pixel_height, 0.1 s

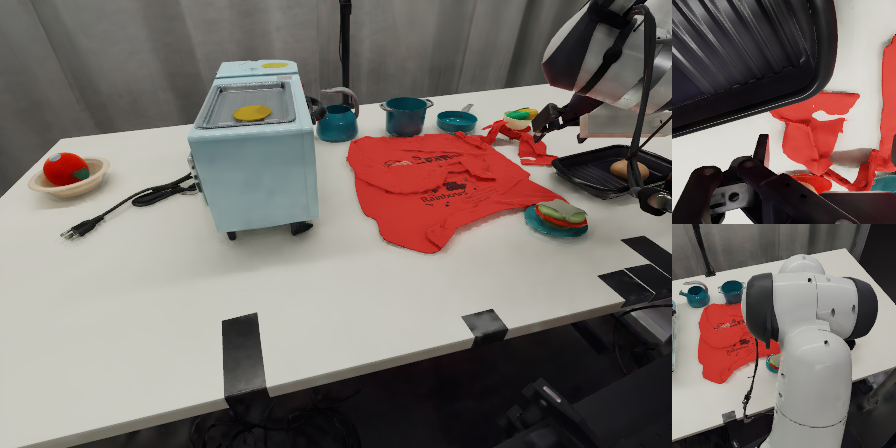R 473 318 677, 4 85 52, -100 0 7, 88. Camera 391, -2 62 78, 100 3 0

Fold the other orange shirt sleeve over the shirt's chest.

R555140071503505500501
